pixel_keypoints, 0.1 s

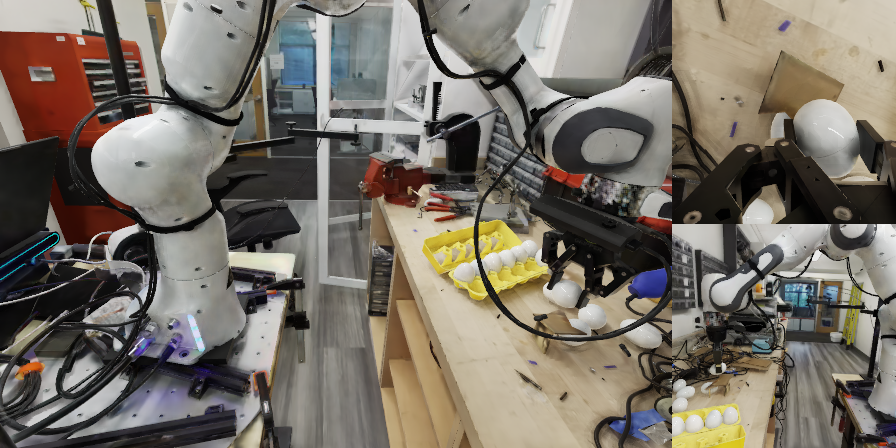R 410 122 577, -5 89 46, -40 -44 80, 49. Camera 467, 2 -90 -44

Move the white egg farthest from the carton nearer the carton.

R721508515713608524686586494
